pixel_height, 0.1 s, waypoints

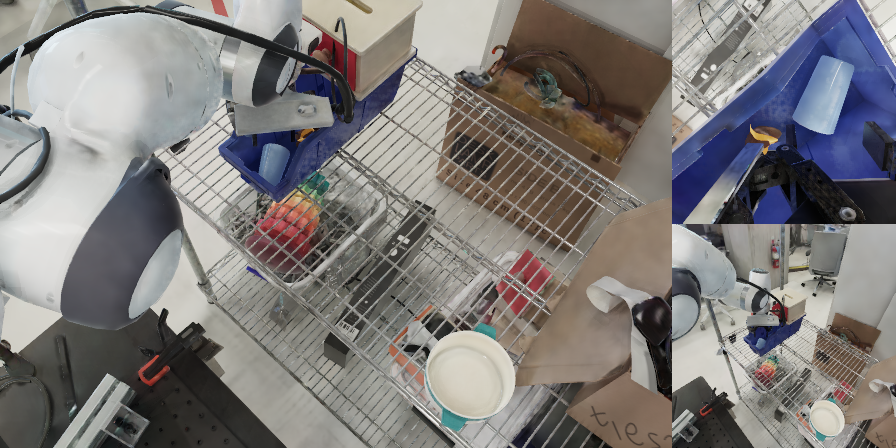R -105 835 638, -7 100 3, -98 -6 -18, 59. Camera 925, 0 87 49, 100 0 0

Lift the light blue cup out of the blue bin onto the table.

R273144072502501499500
